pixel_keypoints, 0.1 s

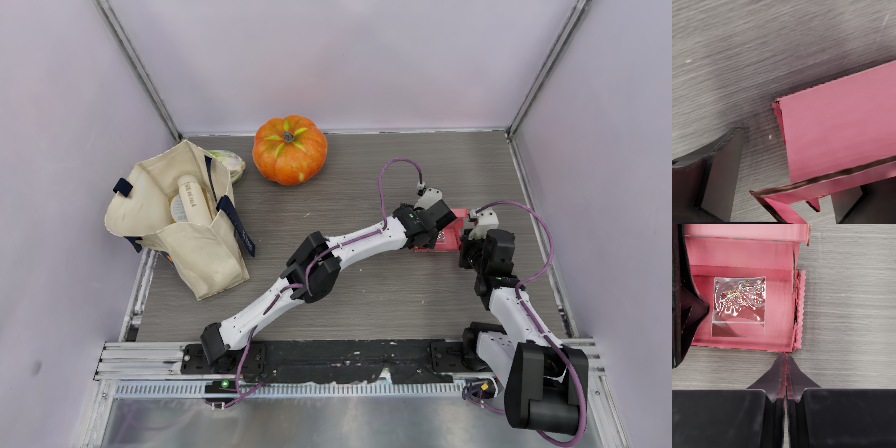R 344 63 997, -4 -44 90, 100 -7 1, 0. L 224 28 1065, 19 -15 97, 95 27 -14, 65. Camera 962, -2 -50 -87

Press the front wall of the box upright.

R635579520616544520624543519 L576529506587524507563513505
